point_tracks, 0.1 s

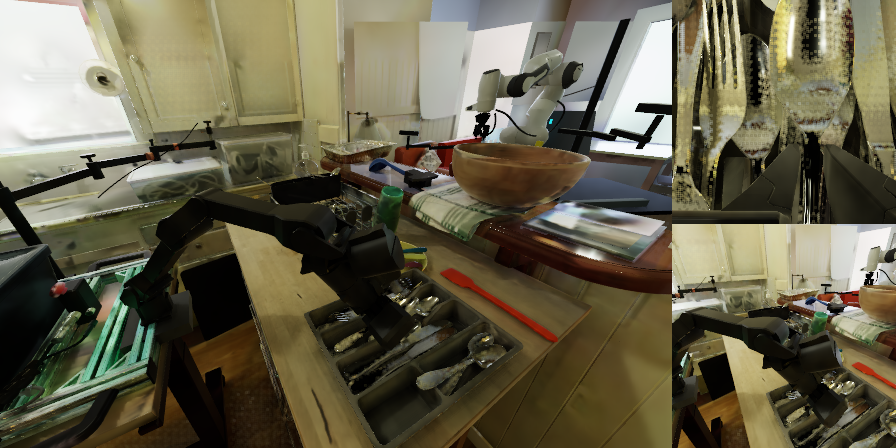R 90 179 466, 54 65 53, 44 32 -84, 9. Camera 430, -4 -89 -45
0: (351.2, 284.2, 0.402)
1: (378.2, 312.0, 0.478)
2: (387.2, 321.6, 0.454)

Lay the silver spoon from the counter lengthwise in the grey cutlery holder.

0: (352.0, 292.4, 0.408)
1: (380.0, 320.0, 0.480)
2: (386.2, 326.8, 0.463)
